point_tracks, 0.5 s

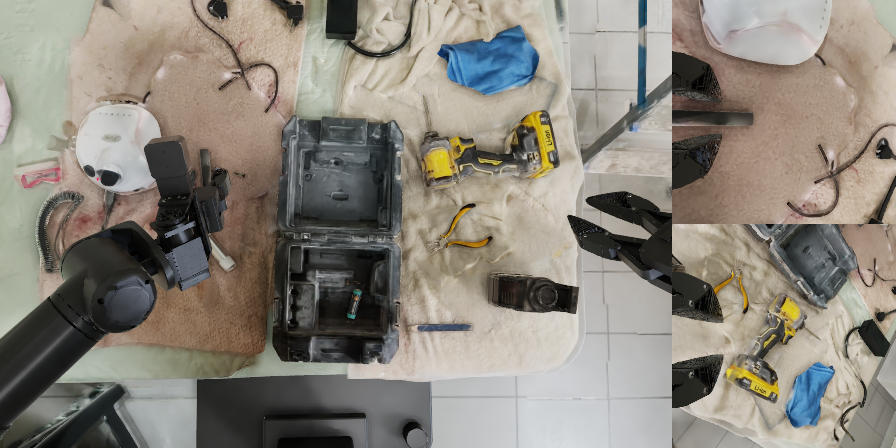R 345 -17 690, -40 -37 84, 76 -64 8, 33. L -223 -85 843, -11 -49 87, 99 -13 5, 32. Camera 860, 4 -8 -100
0: (666.6, 246.5, 0.589)
1: (570.0, 223.7, 0.688)
2: (597.3, 199.5, 0.692)
10: (194.7, 206.0, 0.739)
11: (219.7, 171.8, 0.844)
12: (189.1, 175.7, 0.841)

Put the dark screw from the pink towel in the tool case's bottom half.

0: (666.5, 246.6, 0.589)
1: (570.0, 223.7, 0.688)
2: (597.5, 199.3, 0.692)
10: (206.5, 177.9, 0.688)
11: (219.4, 159.3, 0.803)
12: (194.4, 175.9, 0.799)
